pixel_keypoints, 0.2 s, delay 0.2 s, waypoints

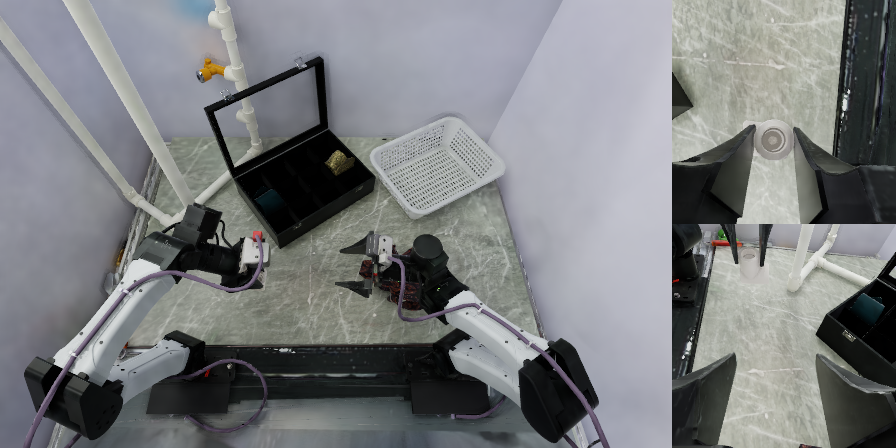R 14 97 836, -99 -8 11, 11 -93 35, 72. L -172 119 834, 75 28 60, 7 87 -50, 34. Camera 969, 2 -50 -86

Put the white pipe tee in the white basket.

R560571500504594500508535501 L400548510454569490454556470
